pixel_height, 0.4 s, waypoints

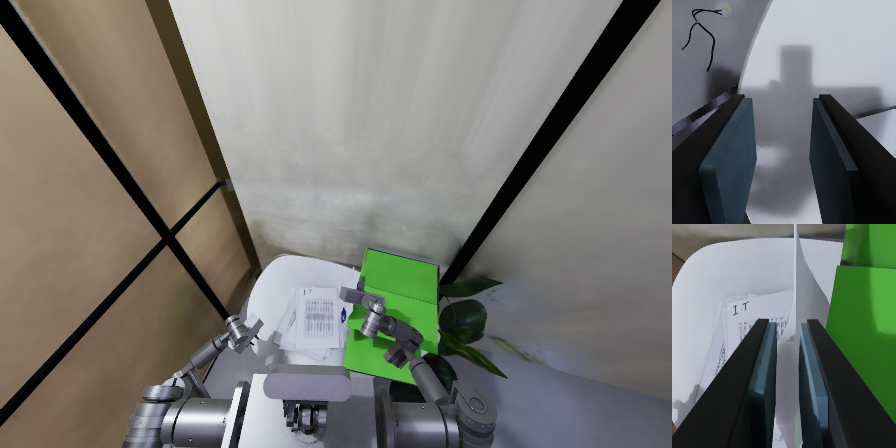R 103 969 499, -17 79 58, 96 26 -7, 8. L -353 1256 400, 6 100 7, 53 -9 84, 22. Camera 1362, 2 74 67, 100 -3 0

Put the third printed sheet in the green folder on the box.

R389283390500510498492 L254340106500500500501
